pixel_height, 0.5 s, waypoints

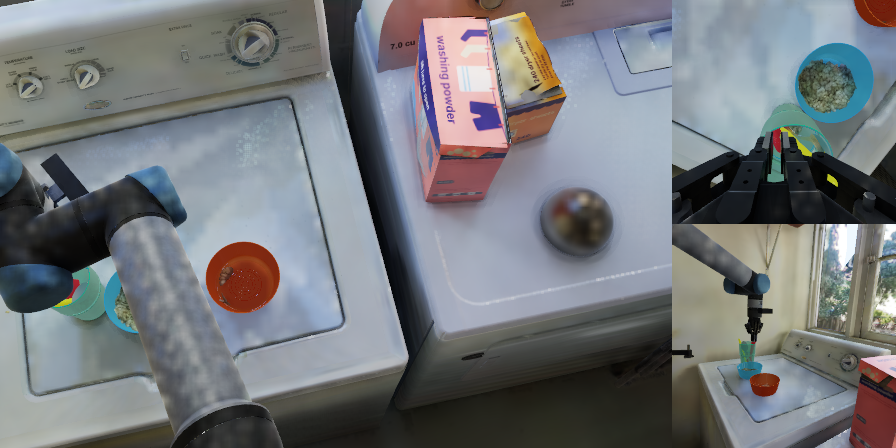R -395 1096 371, 0 100 0, 66 0 -75, 7. Camera 1274, 0 94 35, 100 0 0

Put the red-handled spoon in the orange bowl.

R032212344502499502493
